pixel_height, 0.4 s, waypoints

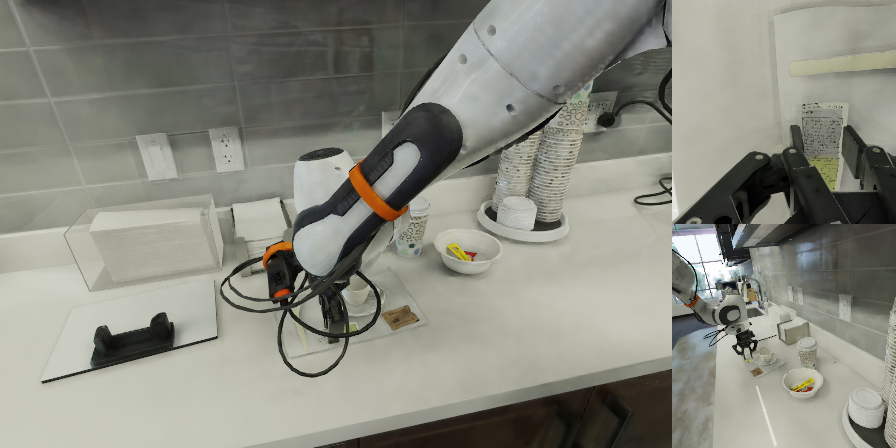R -32 508 511, 0 100 -1, -21 1 98, 34. Camera 527, -2 48 88, 100 5 0

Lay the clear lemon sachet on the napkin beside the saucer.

R330327025501503499466
